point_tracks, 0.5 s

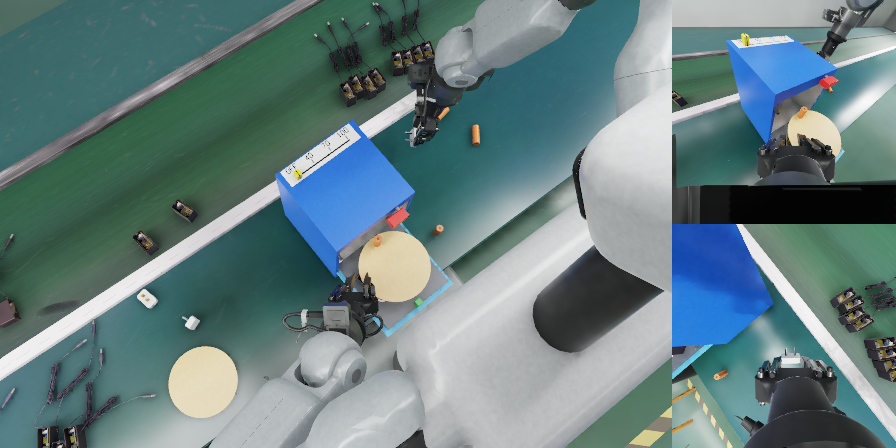R 185 -205 1263, -14 33 93, 1 -94 34, 42. L 49 105 1088, 17 -41 89, 98 -3 -21, 25. Camera 1242, 1 -28 -96
0: (431.0, 108.6, 1.151)
1: (415.9, 147.8, 1.253)
2: (414.9, 124.3, 1.274)
10: (351.7, 309.7, 0.981)
11: (371.8, 276.3, 1.083)
12: (349.5, 276.6, 1.093)

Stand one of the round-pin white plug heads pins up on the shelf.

0: (457.0, 122.1, 1.122)
1: (428.2, 158.7, 1.217)
2: (427.7, 139.0, 1.236)
10: (336.5, 301.1, 0.977)
11: (361.0, 276.7, 1.085)
12: (333.7, 279.9, 1.097)
